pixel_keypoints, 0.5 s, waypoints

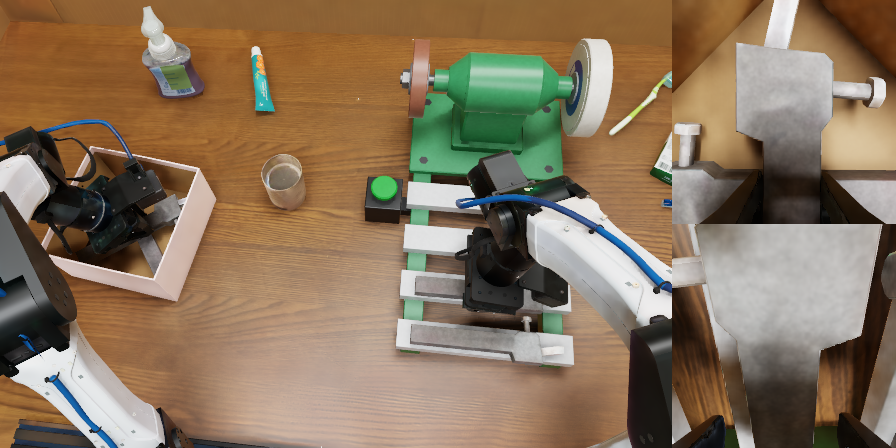R 198 91 810, -8 43 90, -12 89 -44, 54. L -306 1 911, 41 18 89, 51 77 -39, 25. Camera 846, -6 -42 -91

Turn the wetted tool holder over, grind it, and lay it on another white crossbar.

R676534464641540471641621471 L227444438295475454290460442
